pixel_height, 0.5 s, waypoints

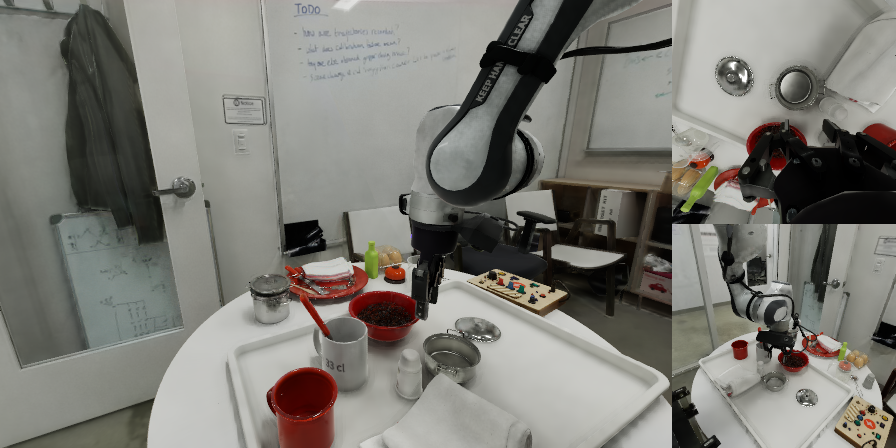R 158 292 496, -4 100 1, -53 -2 -84, 57. Camera 415, -1 25 97, 100 3 0

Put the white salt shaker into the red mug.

R421319132500499497501
